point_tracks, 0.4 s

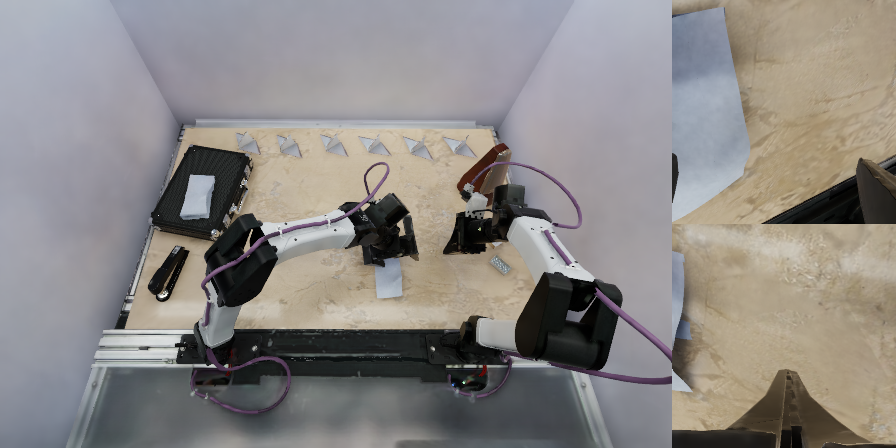R 297 66 852, -41 13 90, 91 12 40, 0. L 161 90 839, 50 26 83, 86 -24 -44, 87. Camera 856, 0 -48 -88
0: (485.4, 246.1, 0.744)
1: (444.9, 248.6, 0.848)
2: (450.7, 249.3, 0.856)
10: (379.8, 249.8, 0.740)
11: (417.4, 254.4, 0.815)
12: (378.8, 262.4, 0.863)

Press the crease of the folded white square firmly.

0: (490.1, 243.3, 0.729)
1: (449.0, 245.4, 0.835)
2: (455.0, 245.9, 0.843)
10: (392.7, 259.6, 0.747)
11: (416.4, 264.7, 0.848)
12: (376.2, 267.4, 0.872)
